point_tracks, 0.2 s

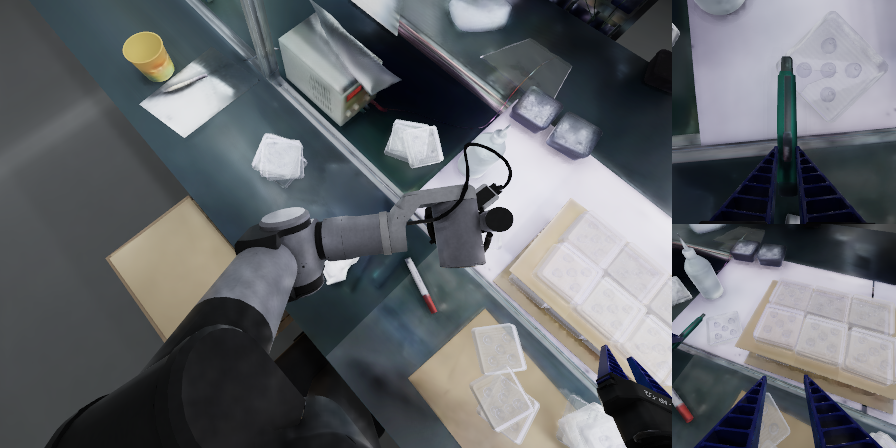R 457 213 469, 35 -51 78, 90 41 -13, 39. L 269 11 713, 34 1 94, 61 76 -23, 19. Camera 751, 0 -28 -96
0: (659.0, 437.5, 0.375)
1: (601.4, 347.7, 0.473)
2: (639.1, 365.0, 0.465)
10: (447.1, 228.8, 0.600)
11: (451.8, 234.5, 0.708)
12: (440.6, 222.3, 0.717)

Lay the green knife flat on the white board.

0: (659.0, 437.4, 0.375)
1: (601.1, 347.5, 0.473)
2: (639.5, 365.2, 0.465)
10: (449.1, 214.2, 0.609)
11: (450.3, 217.9, 0.720)
12: (444.4, 212.0, 0.724)
